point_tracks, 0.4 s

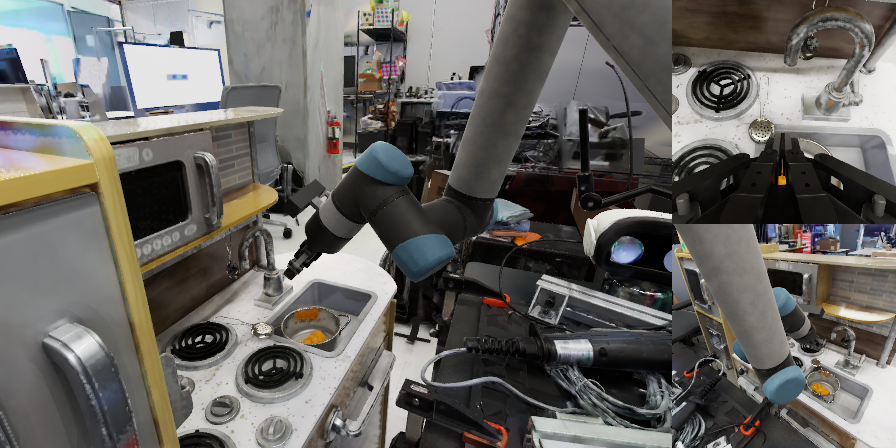R -80 87 692, -54 60 59, 41 -42 81, 1. Camera 482, 0 -93 -37
0: (326.6, 232.7, 0.621)
1: (290.5, 273.1, 0.684)
2: (296.1, 267.2, 0.701)

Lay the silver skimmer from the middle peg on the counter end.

0: (318.3, 239.4, 0.628)
1: (280.0, 287.7, 0.673)
2: (296.8, 270.6, 0.723)
